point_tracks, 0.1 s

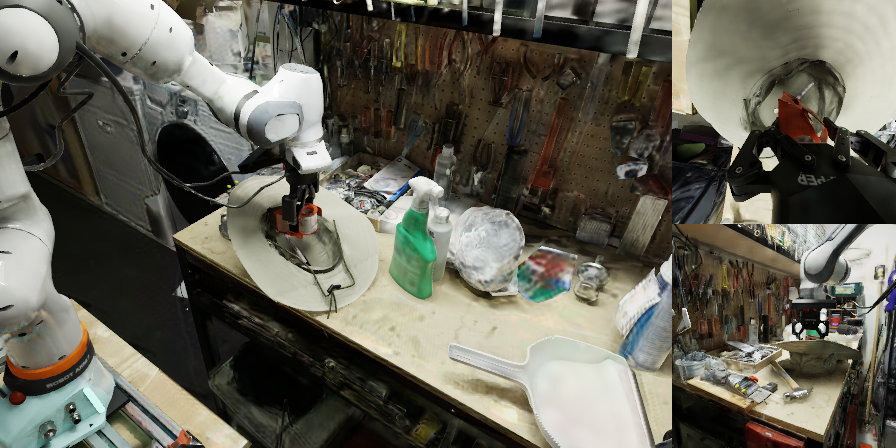R -78 -8 1043, -4 80 59, 36 -54 76, 76. Camera 693, 0 -82 -58
0: (301.4, 174.5, 0.972)
1: (292.4, 232.3, 1.007)
2: (309.9, 209.6, 1.080)

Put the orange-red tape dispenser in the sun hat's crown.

0: (302.6, 183.0, 0.992)
1: (299.5, 234.9, 1.041)
2: (308.8, 221.4, 1.084)
